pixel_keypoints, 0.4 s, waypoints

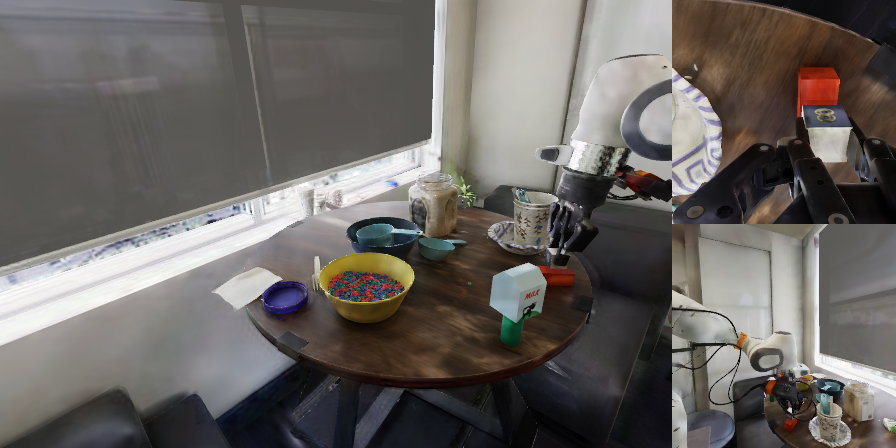R 427 61 665, -7 91 41, -19 39 -90, 30. Camera 405, -8 -92 -38

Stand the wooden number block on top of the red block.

R743470507717551488721559529
